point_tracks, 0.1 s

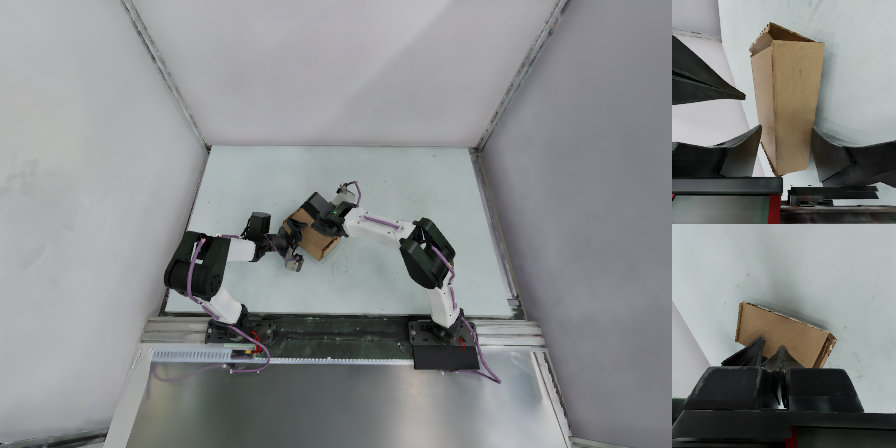R -51 7 1025, -11 -12 99, 84 53 15, 0. L -120 38 1067, 80 0 60, -35 80 48, 73. Camera 985, -1 -50 -87
0: (323.2, 231.1, 0.906)
1: (318.3, 224.5, 1.023)
2: (323.3, 227.7, 1.026)
10: (269.4, 235.8, 0.996)
11: (297.5, 245.3, 1.090)
12: (305.5, 224.2, 1.045)

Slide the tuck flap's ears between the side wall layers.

0: (323.1, 231.1, 0.906)
1: (318.3, 224.5, 1.023)
2: (323.3, 227.7, 1.026)
10: (269.1, 235.7, 0.989)
11: (297.1, 245.4, 1.083)
12: (305.5, 224.5, 1.039)
